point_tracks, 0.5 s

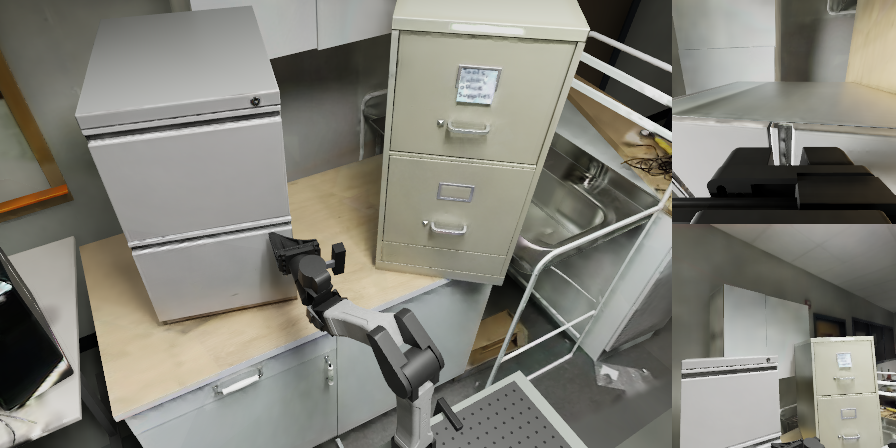R -153 32 1192, -33 -73 60, -3 64 77, 6. Camera 1163, -1 -72 -69
0: (285.7, 277.5, 1.121)
1: (271.8, 234.1, 1.182)
2: (272.5, 241.0, 1.202)

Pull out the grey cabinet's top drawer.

0: (315.9, 262.8, 1.085)
1: (297.2, 219.6, 1.155)
2: (294.0, 248.7, 1.195)
